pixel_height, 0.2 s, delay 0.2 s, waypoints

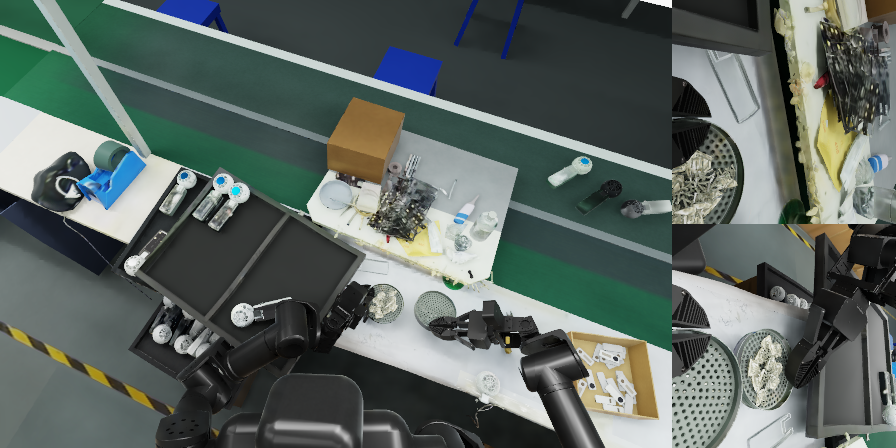R 266 1107 248, -85 51 15, 26 14 96, 4. L 94 1149 364, 50 57 65, 79 2 -62, 4. Camera 1228, 0 89 45, 100 0 0

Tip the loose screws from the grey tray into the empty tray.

R436333057513499496496 L368297049499489499496
